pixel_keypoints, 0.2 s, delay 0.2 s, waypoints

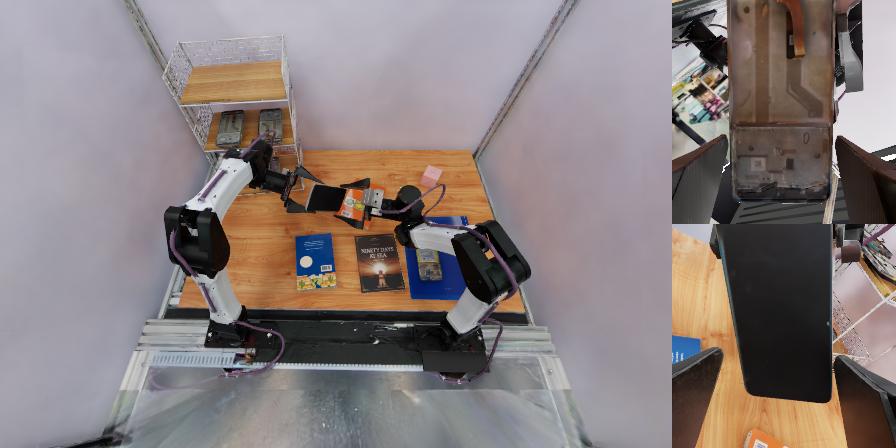R 15 -67 785, -98 -17 3, 17 -98 0, 84. L -58 -76 738, 93 26 25, 32 -92 -24, 76. Camera 864, -1 -51 -86

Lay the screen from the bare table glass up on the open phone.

R543478502499491508508436492 L437440499484439502475479498
